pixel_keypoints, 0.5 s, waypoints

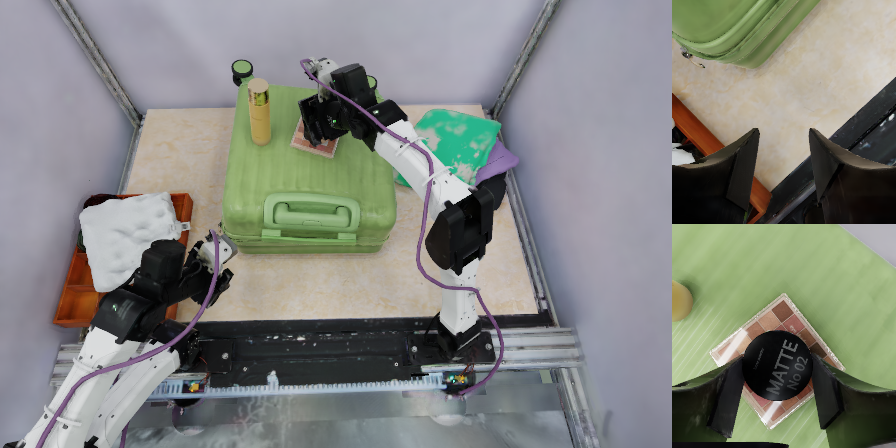R -43 -227 907, -56 -27 78, 78 -49 39, 63. L -262 117 856, 41 -18 89, 72 66 -20, 49. Camera 956, 1 -46 -89

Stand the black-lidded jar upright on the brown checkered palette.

R513364499466369495500345503 L341607500394597499372562501
